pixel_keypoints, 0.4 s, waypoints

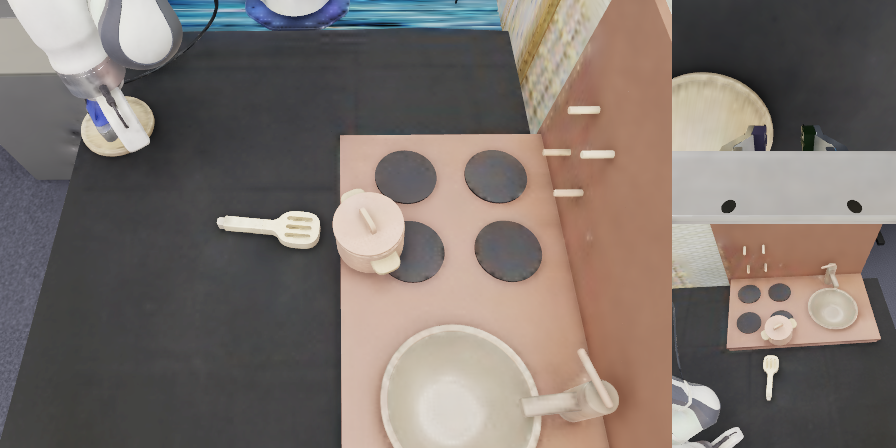R -345 -159 860, 13 55 83, 53 66 -52, 29. Camera 749, -1 -45 -89

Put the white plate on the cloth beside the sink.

R210220553249301540262312546
